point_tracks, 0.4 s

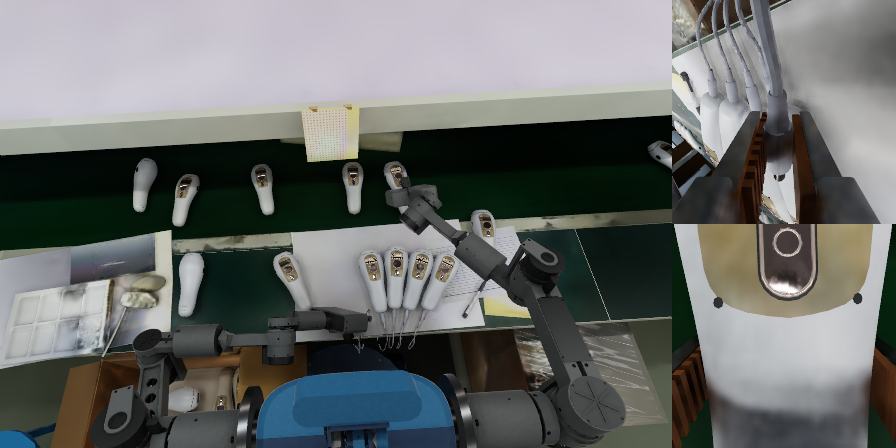R 218 -102 1257, -10 -14 99, 98 -17 7, 51. L 84 266 1061, 72 14 68, -68 1 73, 9. Camera 1124, -2 -46 -89
0: (411.9, 195.8, 1.139)
1: (391.0, 195.2, 1.255)
2: (411.6, 191.7, 1.260)
10: (334.8, 319.6, 0.980)
11: (361.9, 317.4, 1.072)
12: (369.6, 319.2, 1.050)

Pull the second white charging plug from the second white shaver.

0: (411.4, 197.1, 1.144)
1: (396.6, 195.5, 1.261)
2: (405.1, 194.0, 1.263)
10: (335.9, 319.5, 0.986)
11: (362.9, 317.7, 1.077)
12: (368.3, 319.0, 1.063)
